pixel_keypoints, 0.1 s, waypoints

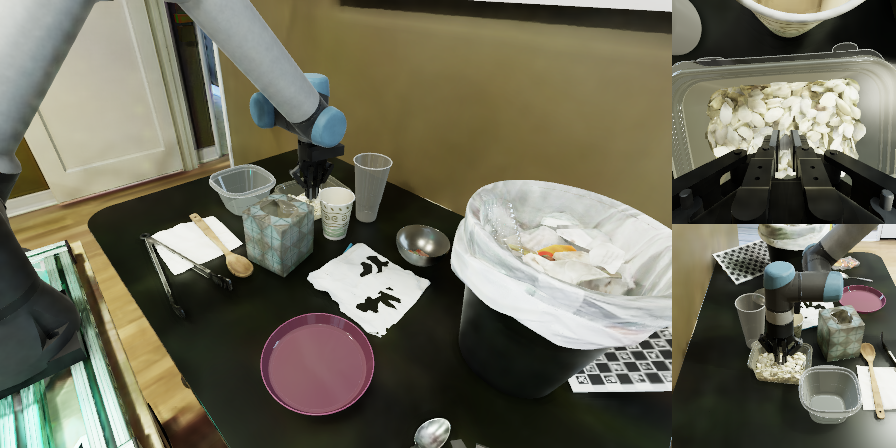R -67 -89 946, -5 83 56, -84 27 -48, 10. Camera 528, 5 -82 -57

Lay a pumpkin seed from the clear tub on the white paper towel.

R477390498480450496473451501
